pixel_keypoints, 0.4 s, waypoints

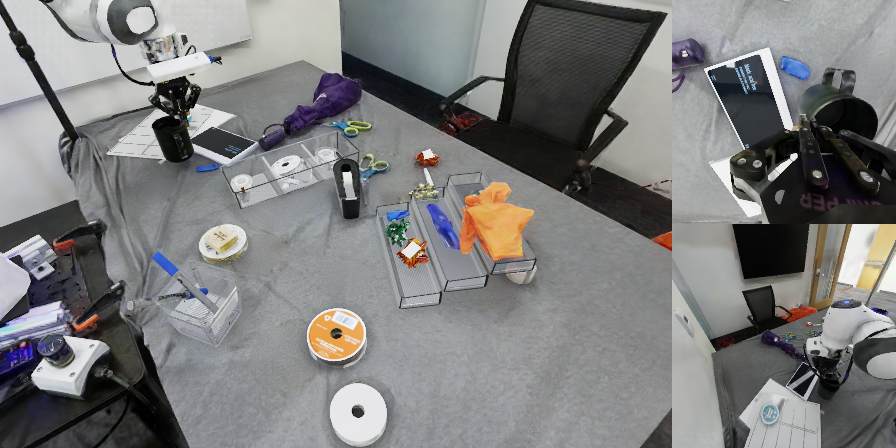R -397 -268 1042, 4 74 67, -82 41 -41, 5. Camera 613, -5 -73 -68

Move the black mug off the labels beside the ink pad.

R343288525360351522355354526
